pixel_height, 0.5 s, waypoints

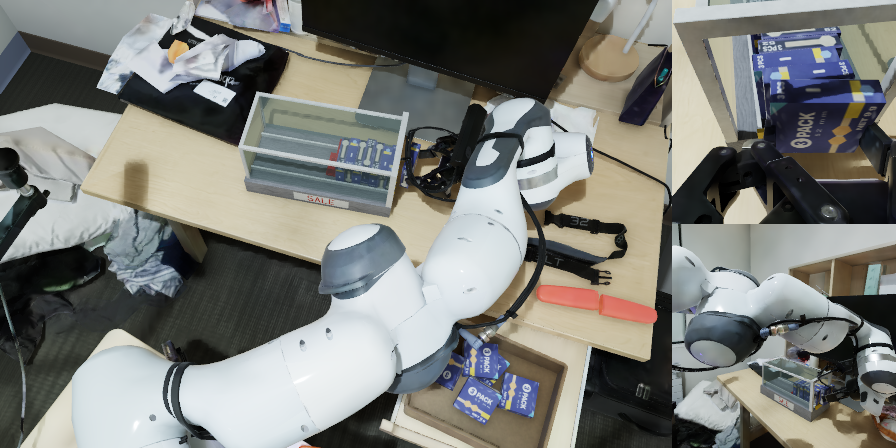R 162 1025 614, -76 58 28, 35 1 94, 63. Camera 1122, 0 90 43, 100 0 0

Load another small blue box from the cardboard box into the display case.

R405166096501494502501
